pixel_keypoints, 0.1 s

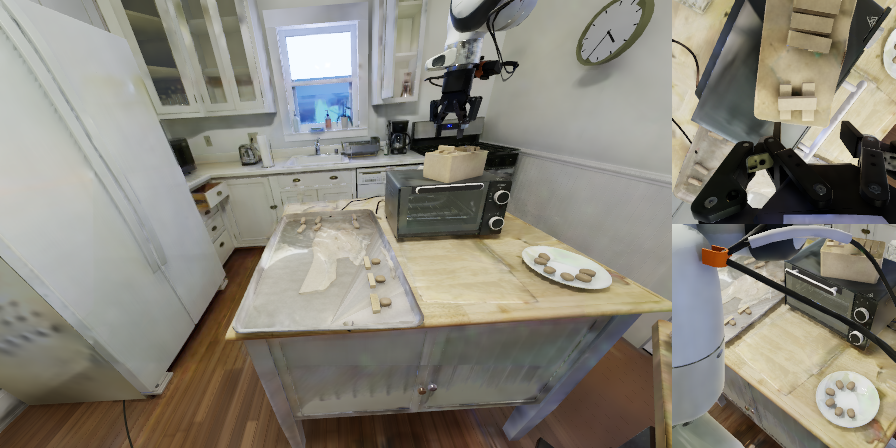R 347 -274 639, 8 87 48, 52 38 -77, 66. Camera 428, -7 -88 -47

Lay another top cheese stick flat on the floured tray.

R618299523597366522626367513
